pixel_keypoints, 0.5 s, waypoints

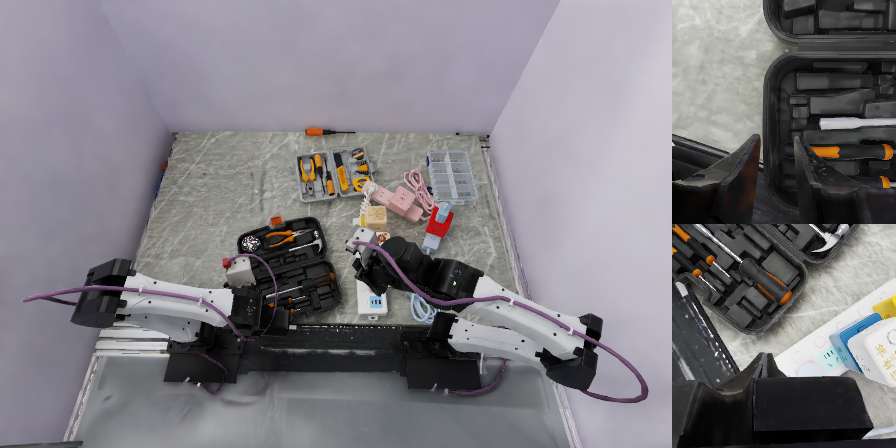R 51 118 823, -69 -5 73, 50 -75 42, 0. L -224 196 926, -20 -25 95, 96 -24 14, 26. Camera 976, 0 -50 -87

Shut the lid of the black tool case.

R542595525501582522505573521 L412647506420608504406614505
